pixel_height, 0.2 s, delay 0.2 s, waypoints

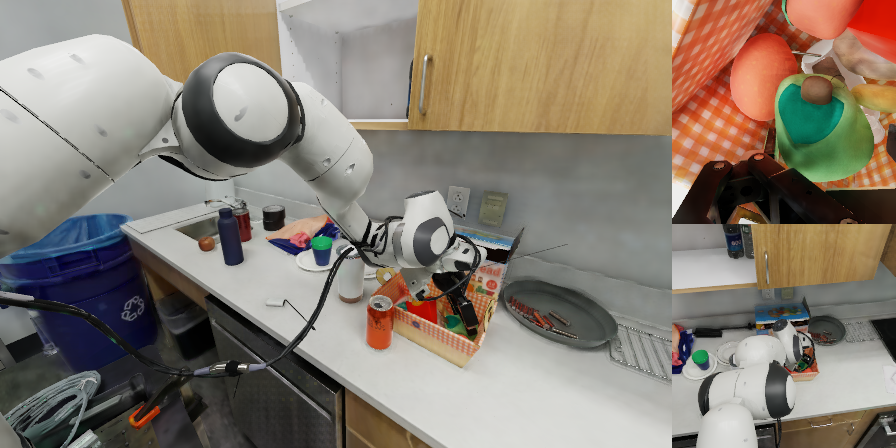R 308 478 513, 37 92 -14, 4 13 99, 78. Camera 531, -1 38 93, 100 2 0

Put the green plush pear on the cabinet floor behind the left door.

R464323054500500501499
